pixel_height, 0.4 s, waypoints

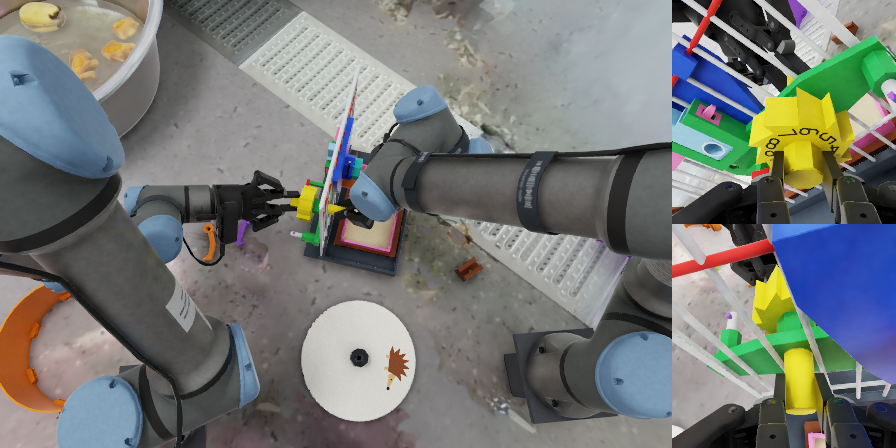R 39 798 322, -72 69 -2, 23 26 94, 21. L -66 803 344, 93 31 18, -14 77 -62, 27. Camera 973, 3 94 34, 100 -3 0

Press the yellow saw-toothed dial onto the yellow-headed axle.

R342210176501500501515 L293201170500500500514
